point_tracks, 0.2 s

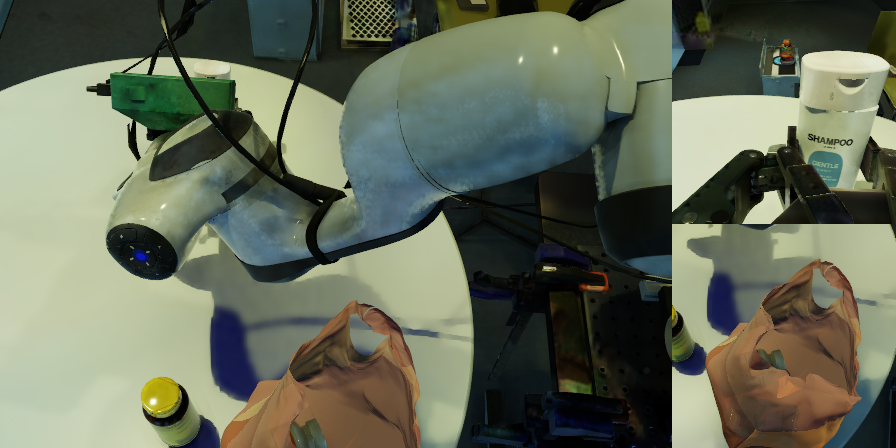R -160 -156 931, 6 -53 84, 100 8 -2, 45. Camera 815, 0 -54 -84
0: (194.6, 146.0, 0.830)
1: (191.3, 104.1, 0.931)
2: (239.8, 108.1, 0.930)

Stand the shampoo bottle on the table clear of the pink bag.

0: (187.5, 148.9, 0.884)
1: (193.3, 103.8, 0.979)
2: (211.3, 103.6, 0.979)
